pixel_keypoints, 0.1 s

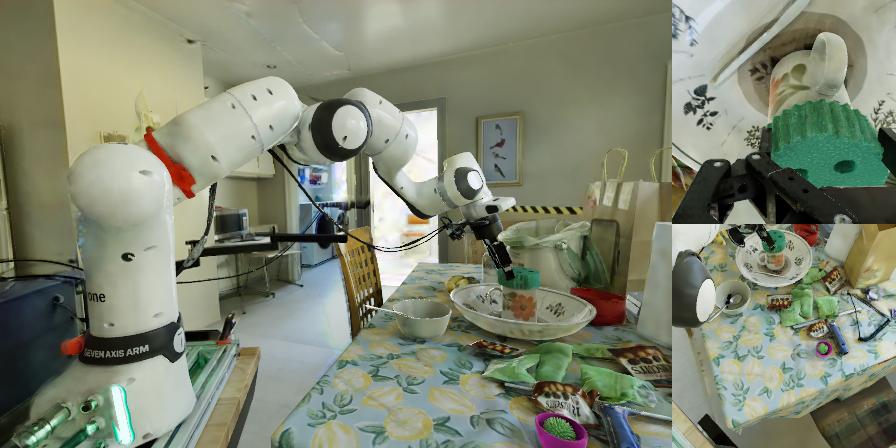R 459 135 873, 41 91 -1, 23 -9 97, 74. Camera 355, -4 -100 -8

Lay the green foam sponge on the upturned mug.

R650515501671580524666572481
